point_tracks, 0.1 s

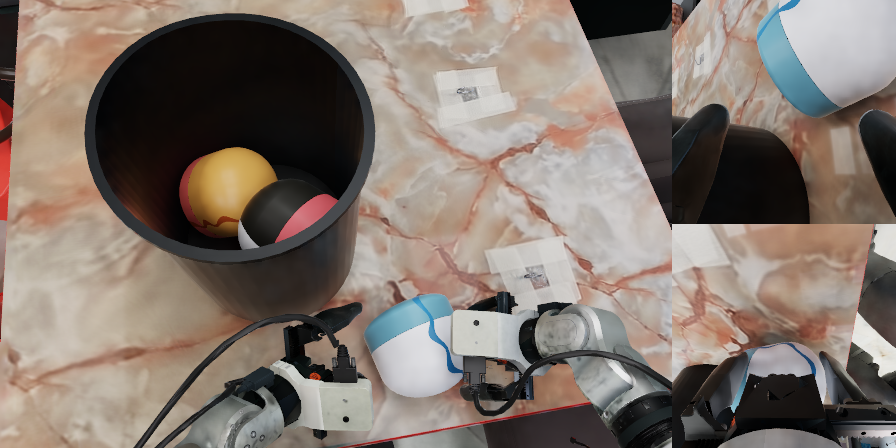R 157 151 752, -47 25 85, -5 95 -31, 73. L 21 132 699, 63 -27 73, 6 95 30, 73. Camera 1044, 0 -44 -90
0: (544.9, 342.3, 0.651)
1: (468.1, 313.0, 0.767)
2: (469.4, 392.3, 0.738)
10: (278.4, 394.8, 0.612)
11: (357.0, 381.4, 0.713)
12: (353.0, 305.8, 0.685)

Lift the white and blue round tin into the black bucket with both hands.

0: (556.5, 359.3, 0.652)
1: (473.1, 314.0, 0.761)
2: (470.4, 393.9, 0.743)
10: (277.1, 375.4, 0.637)
11: (354.7, 379.4, 0.733)
12: (355.5, 302.7, 0.714)
